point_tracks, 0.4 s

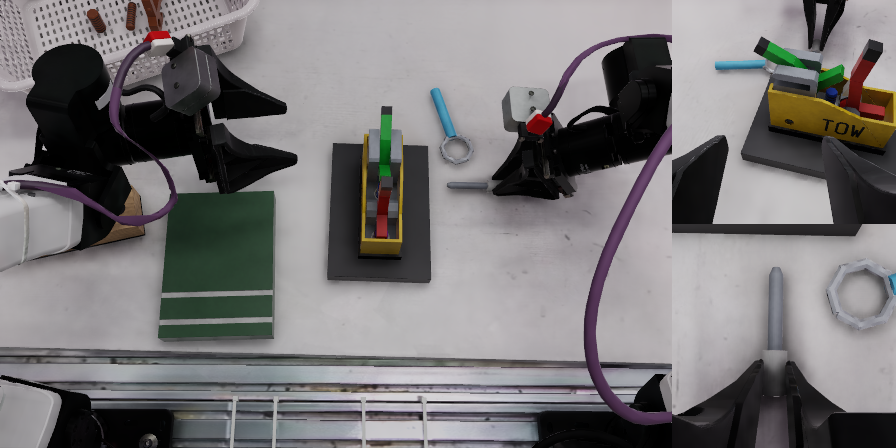R 207 -53 735, -82 19 54, 2 -93 36, 14. L -59 -98 614, 98 -17 14, 21 91 -35, 60. Camera 690, -1 -36 -93
0: (600.8, 158.4, 0.670)
1: (500.7, 194.6, 0.729)
2: (498.6, 170.1, 0.741)
10: (164.7, 148.2, 0.598)
11: (287.1, 164.0, 0.600)
12: (273.6, 99.0, 0.628)

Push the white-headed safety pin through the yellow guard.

0: (593.4, 137.1, 0.629)
1: (486.9, 170.2, 0.690)
2: (485.9, 155.0, 0.697)
10: (164.7, 148.3, 0.598)
11: (287.1, 164.0, 0.600)
12: (273.7, 99.3, 0.628)
